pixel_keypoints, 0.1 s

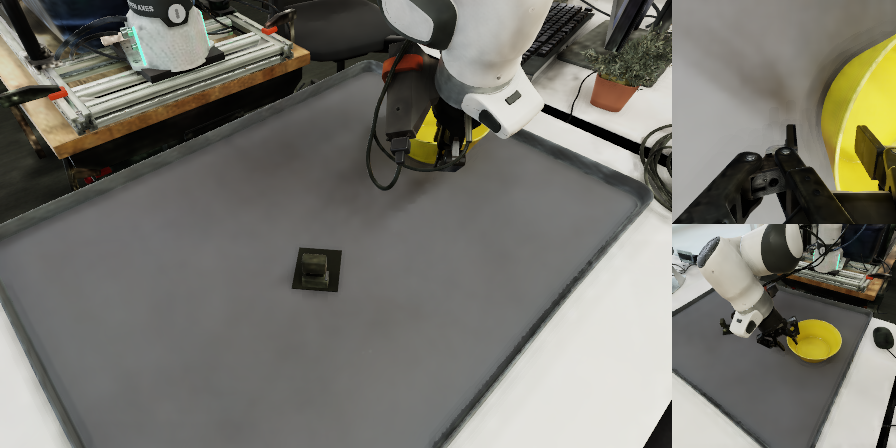R 169 -117 707, 1 34 94, 7 -94 34, 46. Camera 475, 1 -70 -72

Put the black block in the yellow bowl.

R622323498604414501604364498
